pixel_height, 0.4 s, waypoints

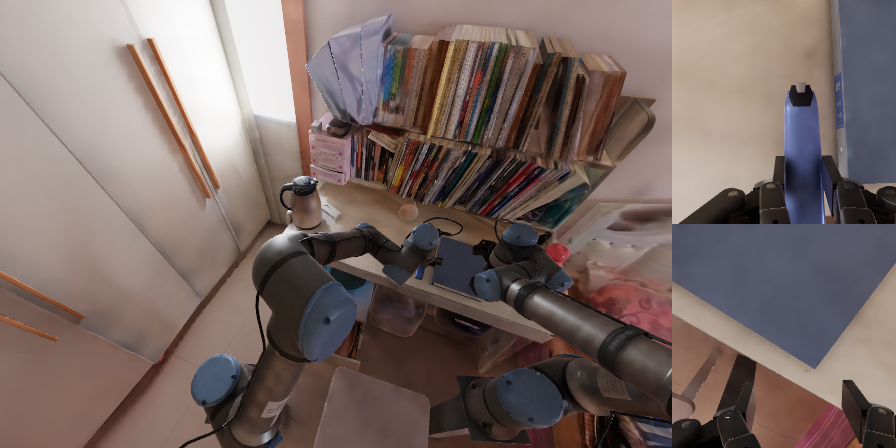R 530 849 437, 7 100 -3, 98 -6 21, 62. L 333 847 549, 26 92 30, 91 -13 -39, 27. Camera 941, 0 75 67, 100 0 0

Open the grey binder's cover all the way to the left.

R481298042500500500501 L424271054500500500473
